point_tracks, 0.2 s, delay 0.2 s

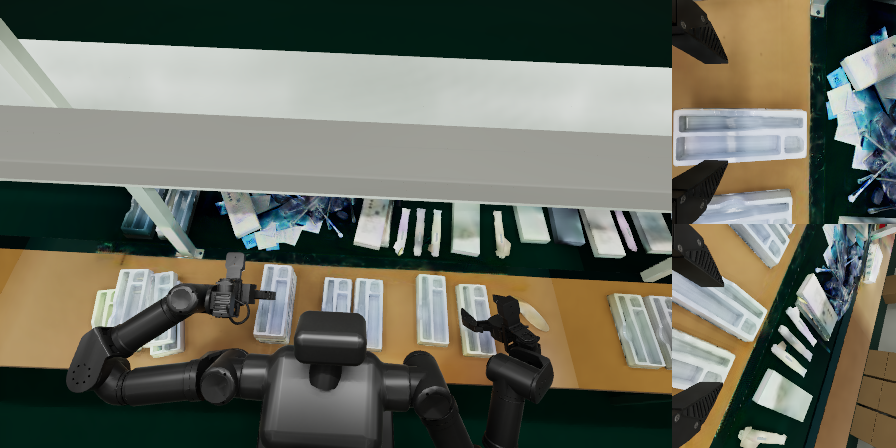R 450 253 1183, -23 -27 93, 93 -35 13, 108. L -266 226 1165, 1 21 98, 100 5 -2, 108. Camera 1345, 1 -49 -87
0: (499.2, 321.4, 1.071)
1: (457.6, 309.7, 1.175)
2: (492.3, 294.8, 1.191)
10: (243.0, 293.8, 1.048)
11: (272.6, 296.0, 1.164)
12: (232.7, 293.8, 1.166)

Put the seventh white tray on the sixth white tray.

0: (492.2, 322.8, 1.116)
1: (453.2, 312.0, 1.221)
2: (487.1, 298.6, 1.238)
10: (243.1, 293.9, 1.048)
11: (272.6, 296.1, 1.164)
12: (232.8, 293.9, 1.166)
